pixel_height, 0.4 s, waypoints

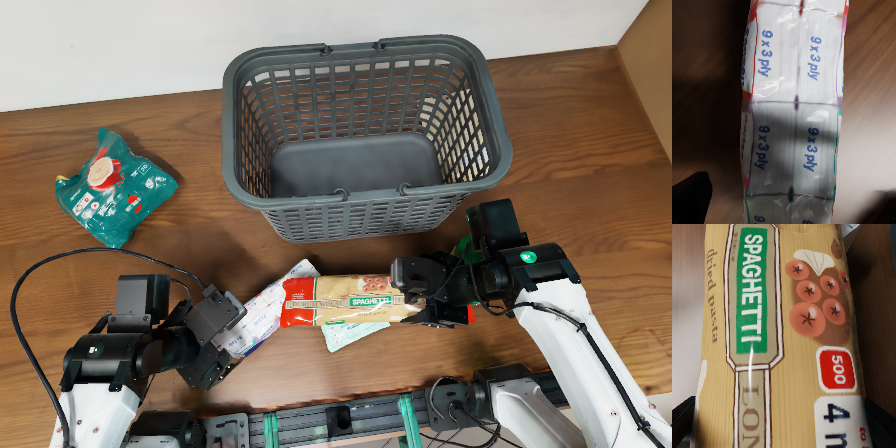R 114 689 167, -64 77 4, 3 -3 100, 72. L -195 728 104, 32 92 23, 69 -6 -72, 89. Camera 830, 0 92 40, 100 0 0

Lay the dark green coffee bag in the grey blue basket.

R374301142494492501460 L188330127503489496501
